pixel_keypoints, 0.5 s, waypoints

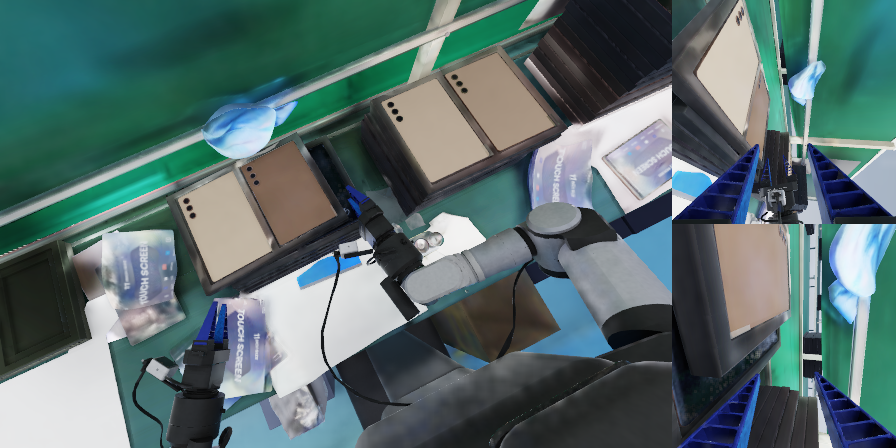R 35 -71 734, -58 -69 43, -12 -45 -88, 56. L -244 173 606, 2 -94 35, 1 -35 -94, 49. Camera 866, 0 -22 -98

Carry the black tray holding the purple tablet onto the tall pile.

R544507500515469500512445500 L365700690369620669382621663
